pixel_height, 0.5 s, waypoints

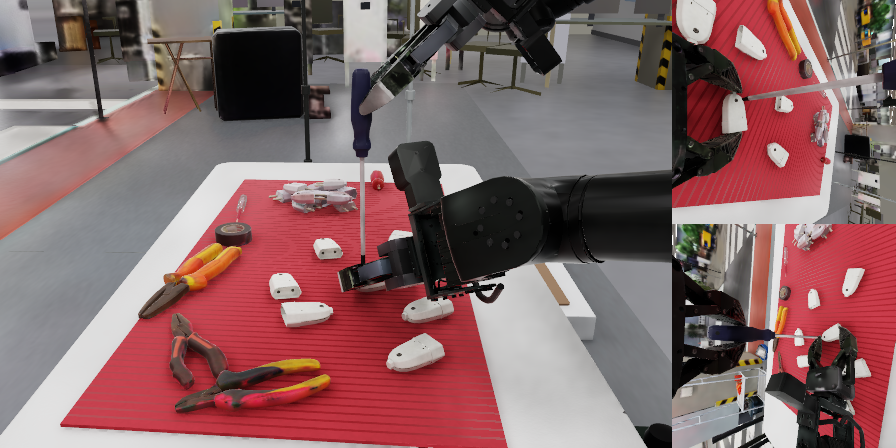R 34 136 762, -70 71 -1, 0 0 -100, 26. L 48 380 774, -33 54 78, 92 1 39, 61. Camera 395, 0 36 93, 100 0 0

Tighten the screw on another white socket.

R363097267500458503474 L371279015500500500489
